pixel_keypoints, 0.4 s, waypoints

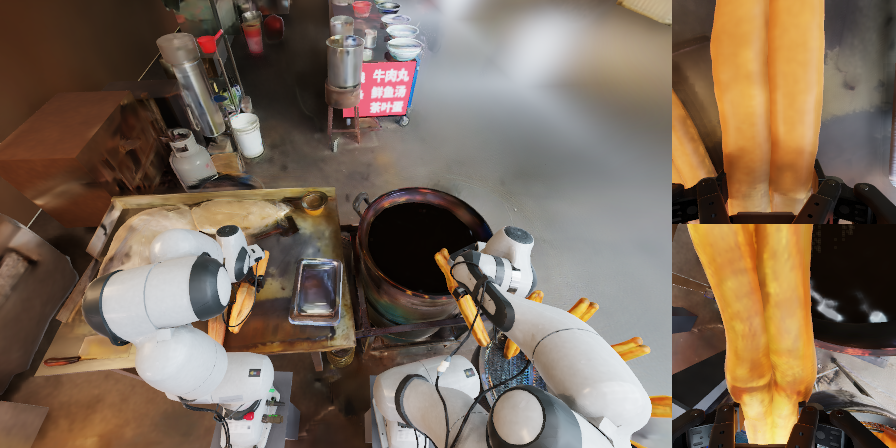R 438 246 969, -5 62 78, 88 -34 33, 47. L -348 264 1128, -2 69 72, 99 12 -9, 71. Camera 1156, 0 -62 -78

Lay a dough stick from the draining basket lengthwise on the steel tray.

R587534593572572570591565563 L408572500424599501405595500
